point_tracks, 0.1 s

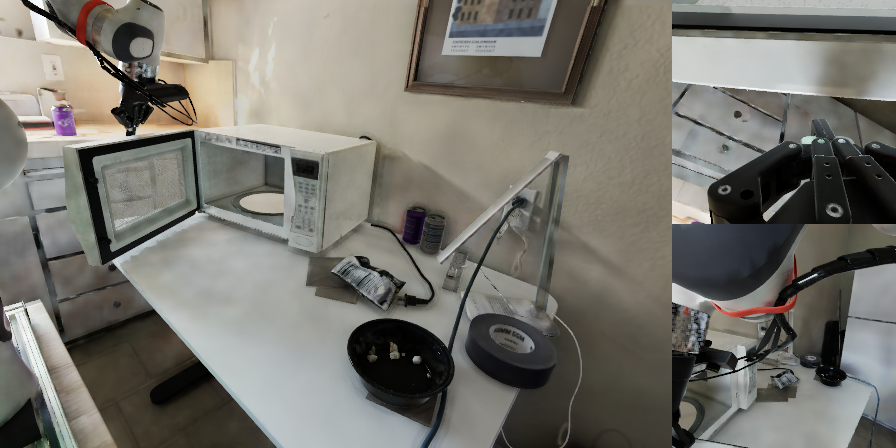R -585 -257 937, -43 75 51, -24 45 -86, 0. Camera 461, 8 -93 -37
0: (135.9, 93.9, 0.876)
1: (133.4, 133.1, 0.946)
2: (128.0, 134.5, 0.929)

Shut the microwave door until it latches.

0: (134.8, 101.2, 0.887)
1: (131.5, 139.0, 0.956)
2: (125.9, 140.5, 0.939)
